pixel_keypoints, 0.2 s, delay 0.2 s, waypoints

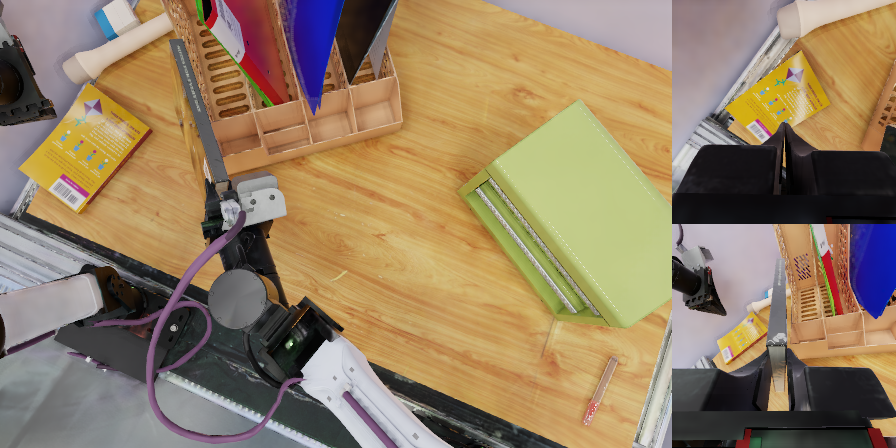R -156 -52 565, -35 -91 23, 89 -25 39, 18. L -432 -174 643, -14 -28 95, 95 -29 6, 0. Camera 749, 0 -16 -99

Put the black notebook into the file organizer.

R410560462380425463395420444 L166330501220325501207331501
